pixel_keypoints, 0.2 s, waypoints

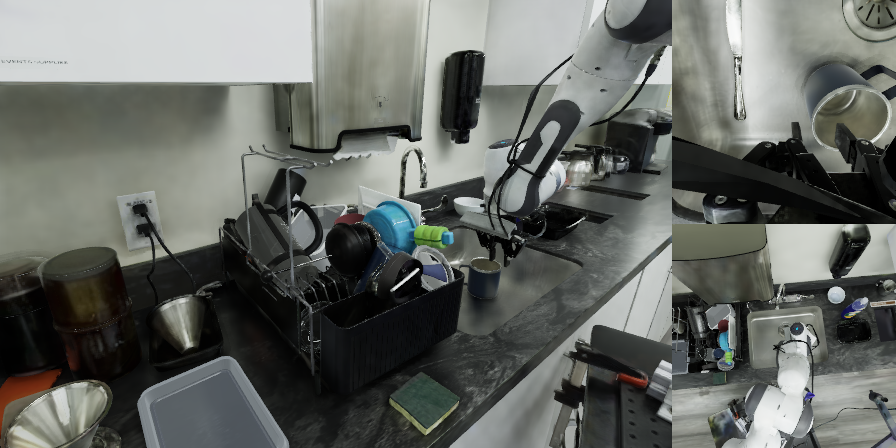R 468 102 1027, 19 86 47, -61 -27 75, 40. Camera 446, -1 -94 -35

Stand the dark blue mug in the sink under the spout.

R662499502673560498651548504
